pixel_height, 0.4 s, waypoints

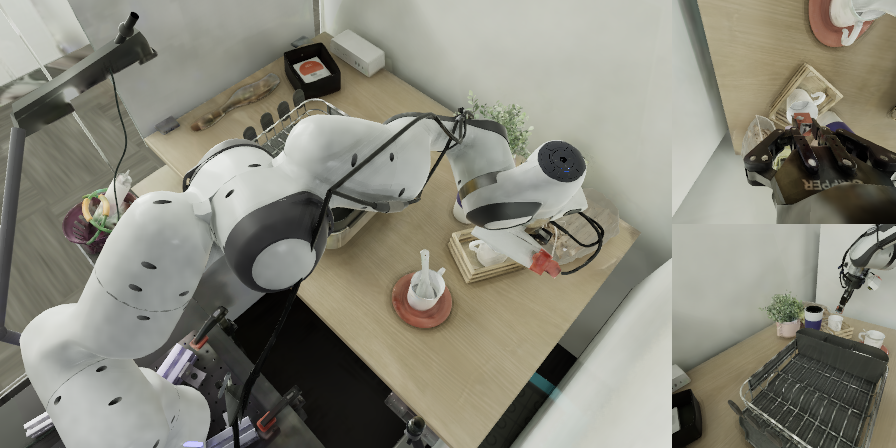R 373 817 480, 15 97 20, -79 -1 61, 29. Camera 1168, 0 85 53, 100 0 0

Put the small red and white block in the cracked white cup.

R508230343498501501471
